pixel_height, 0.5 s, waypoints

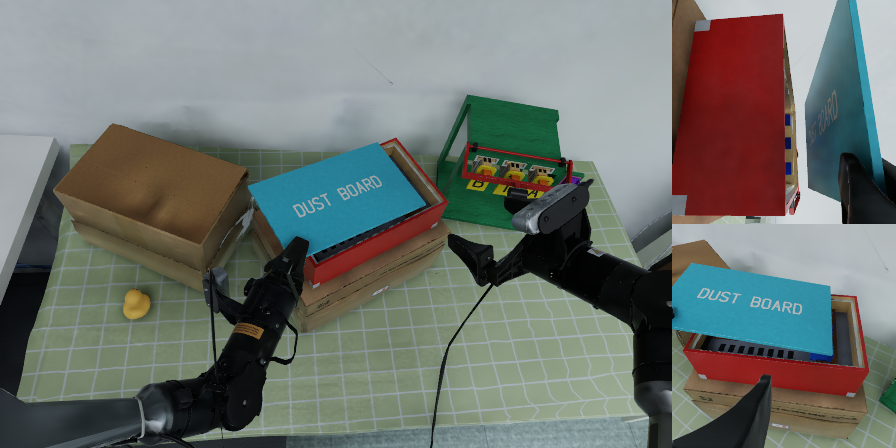R 244 505 309, -51 50 70, 81 0 59, 100. L -2 576 298, 35 8 94, 9 -99 5, 5. Camera 849, 8 86 51, 100 -9 0

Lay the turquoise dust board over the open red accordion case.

R486224345500500500501 L299250264500499500495
